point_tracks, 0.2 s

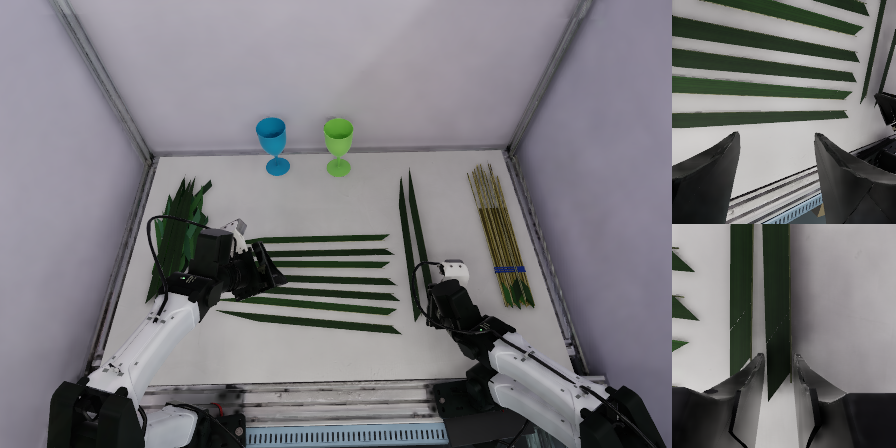R 242 202 999, -6 -23 97, 100 -3 6, 21. L -145 130 911, 45 -5 89, 82 -37 -43, 56. Camera 985, -1 -55 -84
0: (452.2, 331.2, 0.882)
1: (427.3, 307.7, 0.998)
2: (443.9, 307.1, 1.000)
10: (234.2, 293.4, 0.804)
11: (283.6, 277.2, 0.895)
12: (257.5, 287.8, 0.928)

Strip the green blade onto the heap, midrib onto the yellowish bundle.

0: (446.1, 341.7, 0.836)
1: (418.2, 314.1, 0.948)
2: (433.2, 315.2, 0.954)
10: (251.2, 289.1, 0.815)
11: (301.0, 268.0, 0.895)
12: (278.3, 281.0, 0.936)
